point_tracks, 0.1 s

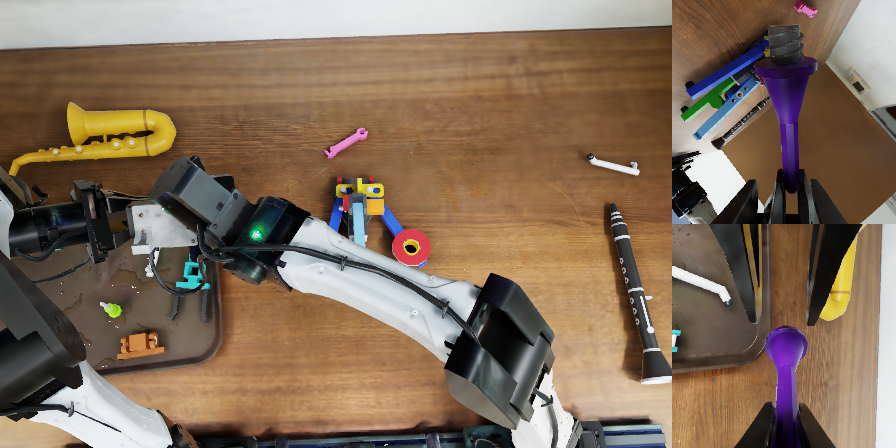R -194 -24 762, -48 -23 84, -6 -95 -30, 11. L -255 -20 769, 86 -20 48, -5 -95 -31, 24. Camera 890, 0 -36 -93
0: (222.1, 227.1, 0.661)
1: (196.6, 217.3, 0.766)
2: (193.4, 195.4, 0.757)
10: (57.2, 226.7, 0.711)
11: (149.7, 194.0, 0.762)
12: (154.4, 224.7, 0.775)

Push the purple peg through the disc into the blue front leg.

0: (231.6, 223.0, 0.649)
1: (203.6, 209.4, 0.753)
2: (201.6, 195.1, 0.747)
10: (57.0, 226.6, 0.711)
11: (149.4, 193.6, 0.761)
12: (154.3, 224.7, 0.775)
